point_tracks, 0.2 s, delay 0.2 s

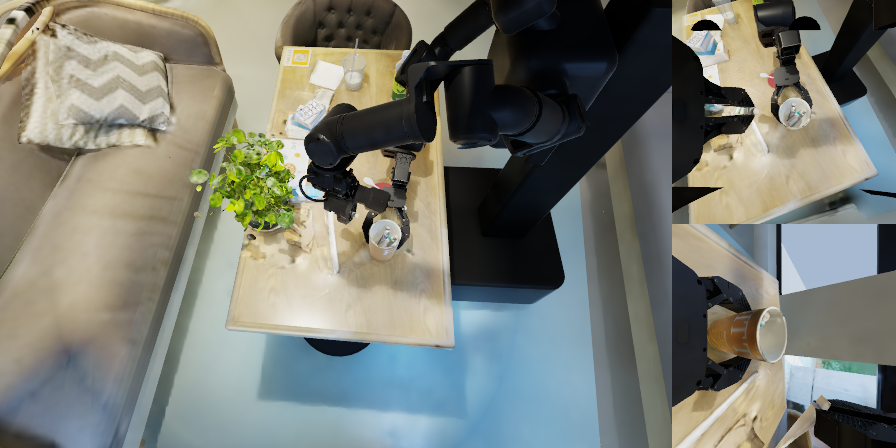R 136 67 1159, -21 98 -8, -97 -20 11, 81. L 35 -30 1046, 15 21 97, -40 90 -14, 15. Camera 1114, -1 -46 -89
0: (390.4, 207.0, 1.169)
1: (399.5, 250.3, 1.154)
2: (365.6, 243.3, 1.165)
10: (343.2, 200.5, 0.930)
11: (346.6, 218.6, 1.044)
12: (351.8, 206.8, 1.049)

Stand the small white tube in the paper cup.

0: (390.5, 207.0, 1.168)
1: (399.1, 250.2, 1.154)
2: (366.3, 243.5, 1.164)
10: (357.2, 194.9, 0.904)
11: (368.1, 216.5, 1.010)
12: (369.4, 209.1, 1.015)
